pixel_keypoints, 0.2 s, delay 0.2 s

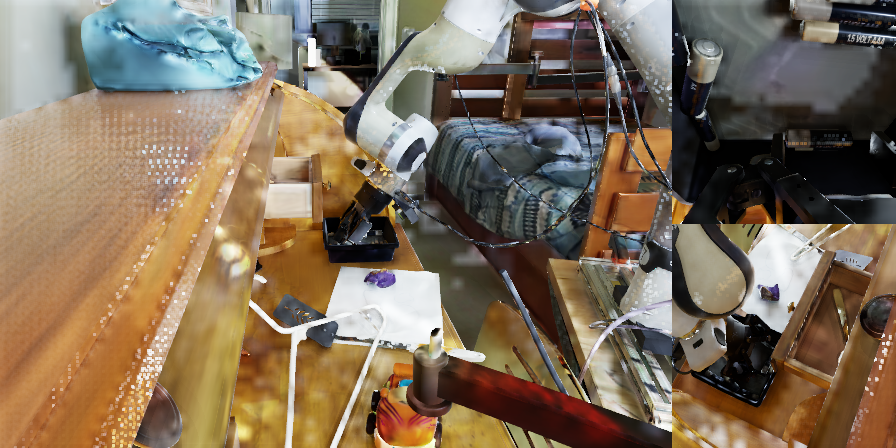R 6 47 1143, -57 79 23, 13 37 -92, 61. Camera 512, 0 -92 -39

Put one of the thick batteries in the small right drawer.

R528474505497524503501543510
